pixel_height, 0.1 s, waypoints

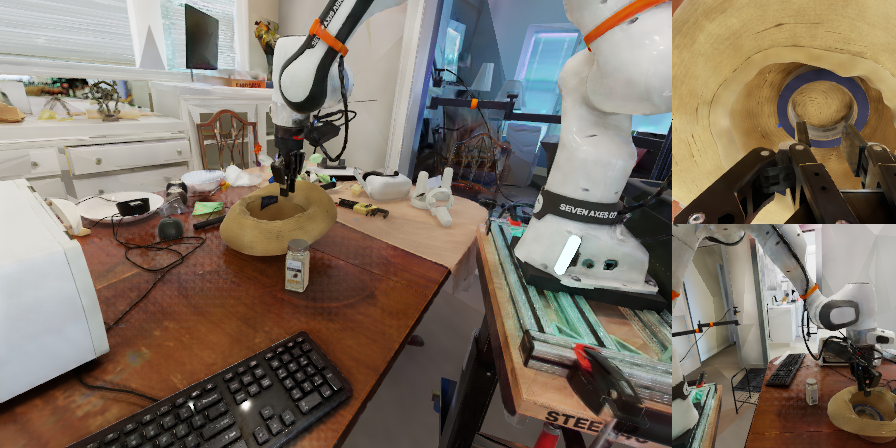R -104 272 803, -3 100 9, -35 7 -94, 30. Camera 421, 3 41 91, 100 -8 0

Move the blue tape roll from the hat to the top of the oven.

R284192138496498499496
